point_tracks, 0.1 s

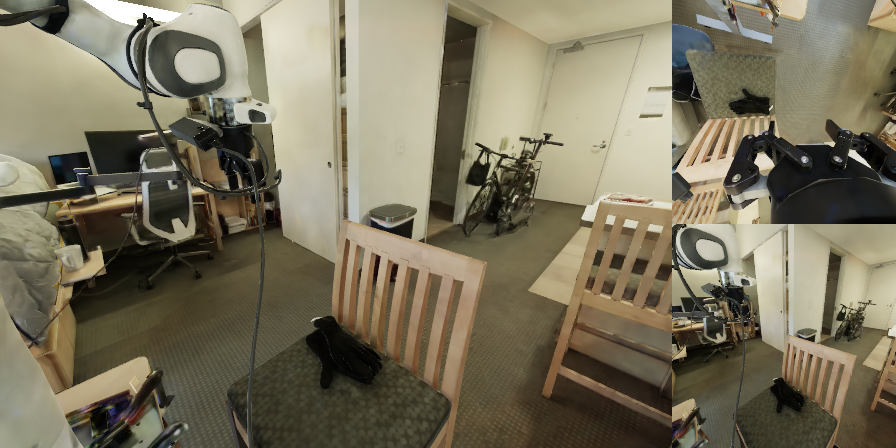R -213 -65 633, -4 84 54, -73 -39 56, 88. Camera 658, -3 -94 -34
0: (236.9, 145.0, 0.568)
1: (258.0, 204.4, 0.603)
2: (232.8, 188.9, 0.663)

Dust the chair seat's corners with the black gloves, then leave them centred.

0: (244.9, 153.3, 0.578)
1: (265.4, 211.2, 0.613)
2: (238.9, 195.6, 0.671)
